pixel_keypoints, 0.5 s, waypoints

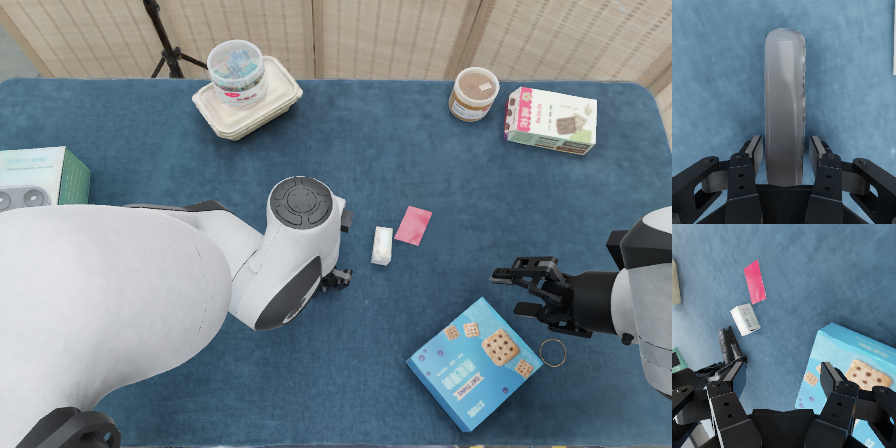R 253 100 689, -58 4 82, 60 70 39, 66. L -42 96 828, -1 37 93, 96 27 -9, 42. Camera 827, 1 -36 -93

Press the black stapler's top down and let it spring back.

R776626485679591504708647488 L473553505496591504457574505
